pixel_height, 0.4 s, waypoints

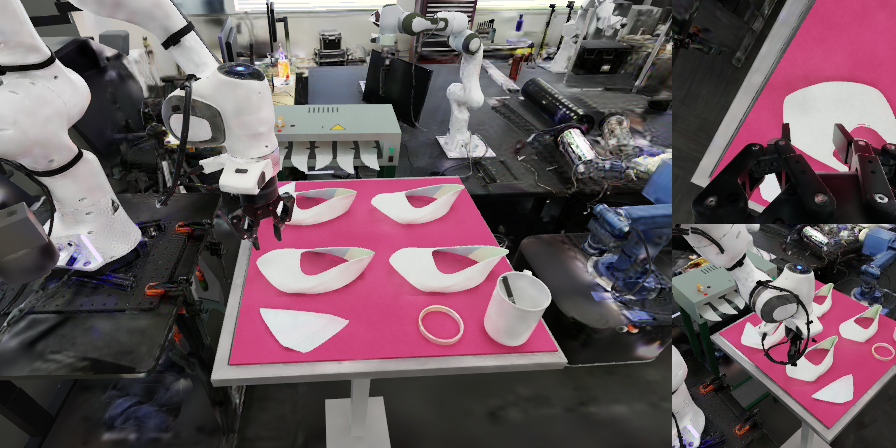R -149 512 583, -1 100 0, 83 0 56, 47. Camera 632, 0 63 78, 100 0 0

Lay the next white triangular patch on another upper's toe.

R262263119500472499501
